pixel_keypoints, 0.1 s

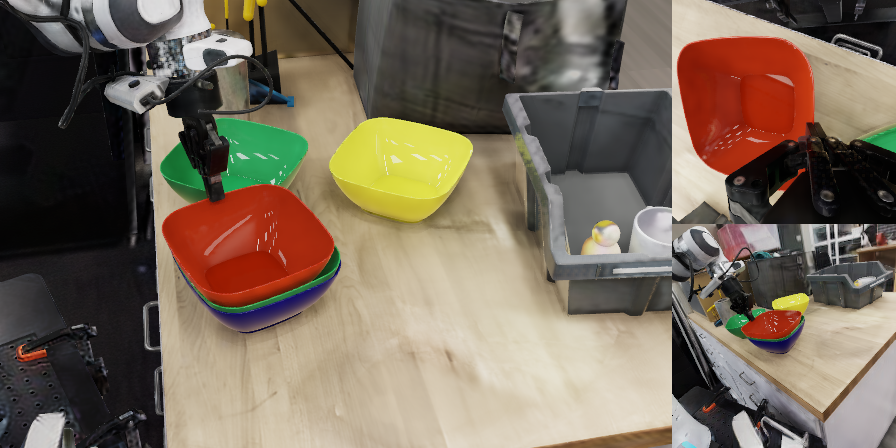R -167 -45 1251, 17 93 34, -48 -22 85, 2. Camera 856, 0 -79 -61

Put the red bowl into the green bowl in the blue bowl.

R367341507394470496380460516
